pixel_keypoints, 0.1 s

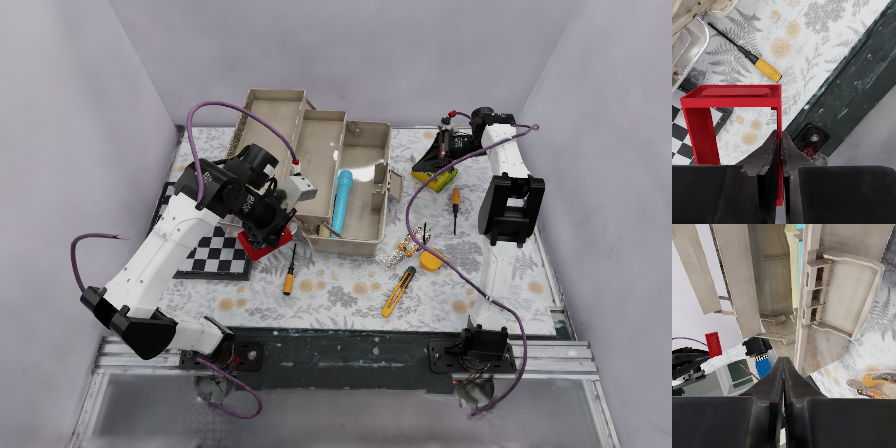R 215 -154 991, -89 10 46, 43 52 74, 0. L -127 36 786, 41 33 85, 57 64 -52, 2. Camera 947, -2 -52 -86

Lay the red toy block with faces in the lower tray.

R627402500 L425475494458497508453491502
